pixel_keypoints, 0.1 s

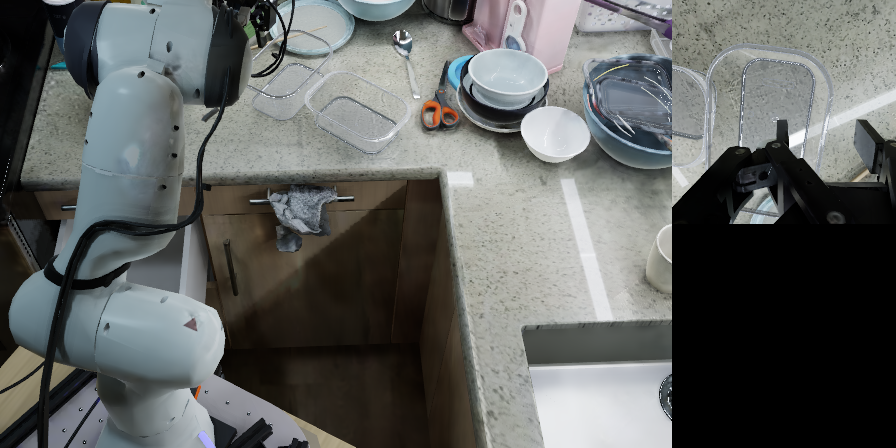R -163 -349 1485, 9 67 74, -89 -28 37, 52. Camera 1137, 0 -59 -81

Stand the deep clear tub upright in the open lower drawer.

R409132513436213513406200514
